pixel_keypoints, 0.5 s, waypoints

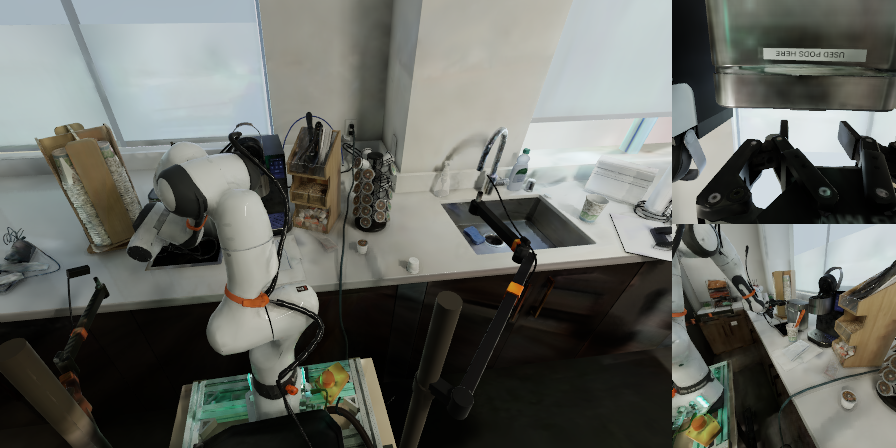R -609 -88 1268, -11 -53 84, -99 6 -9, 56. Camera 915, 0 -80 -59

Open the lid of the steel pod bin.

R332484516350460514332462514
